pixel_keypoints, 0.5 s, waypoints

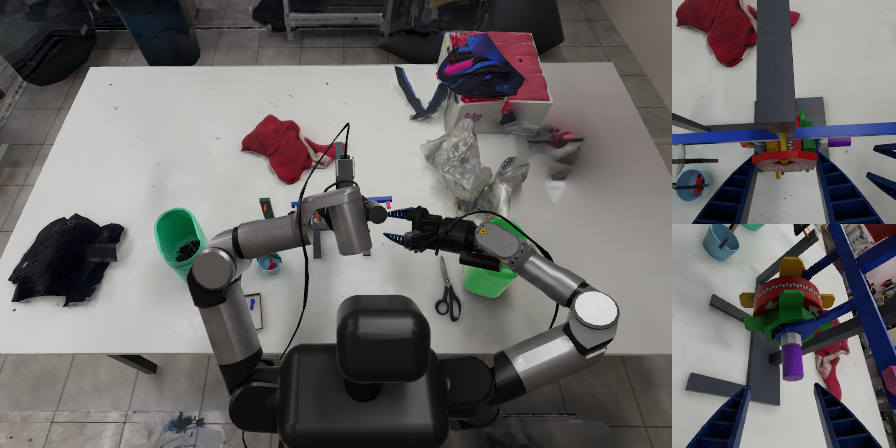R 147 2 1143, -82 -14 55, -4 -95 -30, 50. L 17 -55 1036, -2 -17 98, 100 -5 1, 45. Camera 1157, -1 -51 -86

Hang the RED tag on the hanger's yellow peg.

R592509500552516499552485501 L508474514522463512491466513
